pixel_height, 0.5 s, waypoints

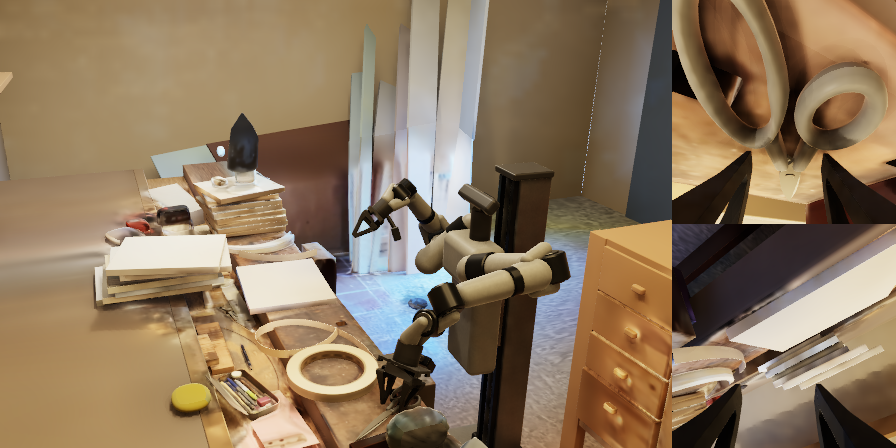R 64 732 1917, -73 64 -24, -6 -42 -91, 45. L 122 835 1175, -28 90 -33, 77 0 -64, 44. Base. Camera 913, 0 34 94, 100 0 0

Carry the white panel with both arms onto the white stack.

R346233182491501489499 L392373133497503511501 B500500500
